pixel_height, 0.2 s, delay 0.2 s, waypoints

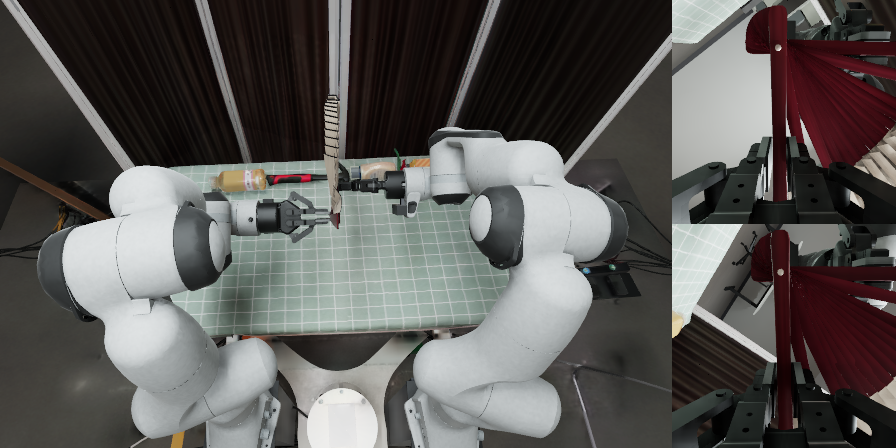R 25 867 618, -100 2 -3, 0 -82 -58, 11. L -29 851 516, 100 -1 2, -3 -58 82, 11. Camera 1116, 0 86 50, 100 0 0

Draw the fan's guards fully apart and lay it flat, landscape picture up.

R342188233476497501489 L322222257520497503489
